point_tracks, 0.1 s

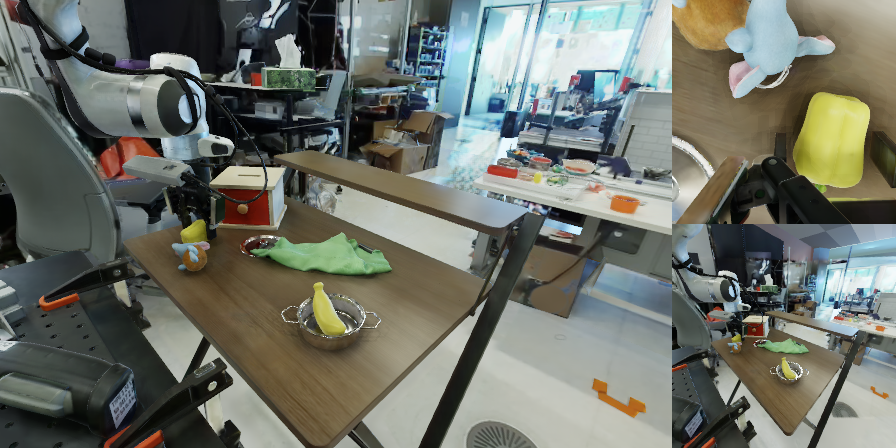R -297 19 758, -3 91 41, -91 -19 36, 64. Camera 360, 4 -91 -41
0: (191.9, 179.4, 0.708)
1: (215.0, 236.5, 0.743)
2: (185.0, 228.8, 0.773)

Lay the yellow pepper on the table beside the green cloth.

0: (192.4, 179.1, 0.708)
1: (207.5, 234.3, 0.750)
2: (192.0, 230.2, 0.765)
